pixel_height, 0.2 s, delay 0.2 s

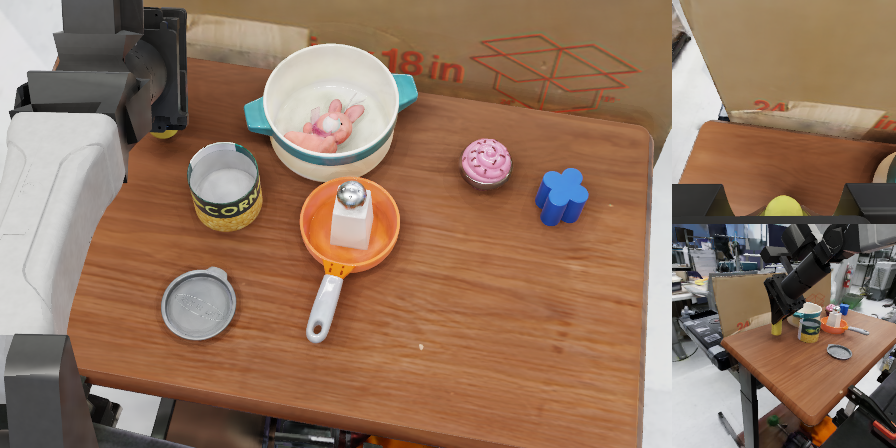R -166 738 507, 2 69 72, 100 1 -3, 27. Camera 798, 0 89 46, 100 0 0

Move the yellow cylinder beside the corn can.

R156106052501499499493
